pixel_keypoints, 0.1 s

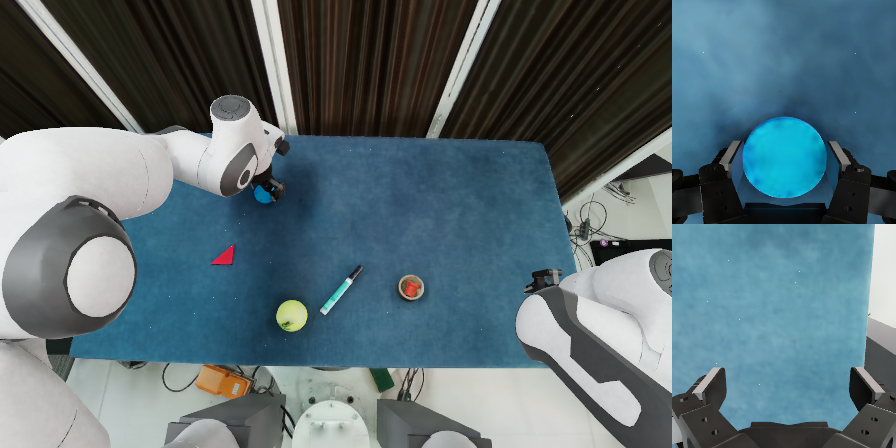R 396 180 723, -1 36 93, -2 93 -36, 85. L -186 -89 948, 0 36 93, 85 49 -19, 54. Camera 869, 0 -36 -93

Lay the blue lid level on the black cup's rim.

R733620500692595500701675500 L420415498434455502424446494
